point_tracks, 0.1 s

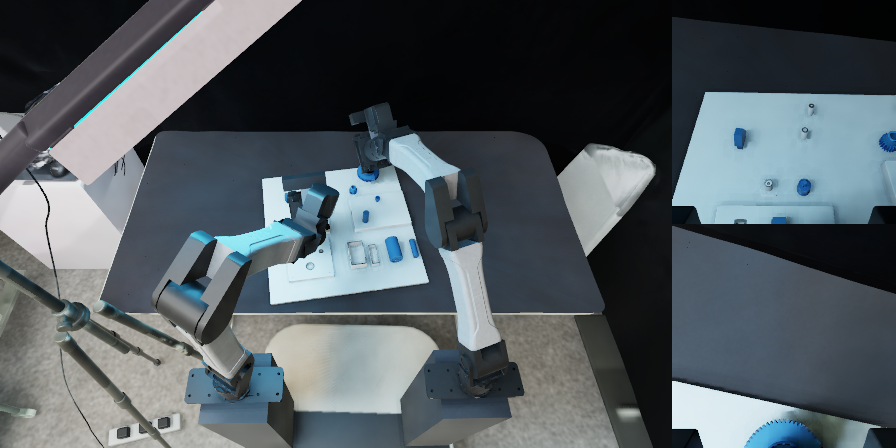R 91 -153 1138, -22 -7 97, 94 -29 19, 30. L -66 -16 1007, -12 -40 91, 99 -14 6, 31. Camera 917, 0 -55 -84
0: (383.2, 165.7, 1.021)
1: (360.4, 171.2, 1.133)
2: (377.0, 166.4, 1.142)
10: (312.4, 238.9, 0.898)
11: (319.5, 216.0, 1.008)
12: (298.9, 218.9, 1.005)

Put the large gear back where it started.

0: (382.9, 169.7, 1.034)
1: (366.1, 174.3, 1.149)
2: (372.8, 172.5, 1.153)
10: (312.6, 244.6, 0.910)
11: (319.1, 221.9, 1.021)
12: (298.9, 224.6, 1.017)
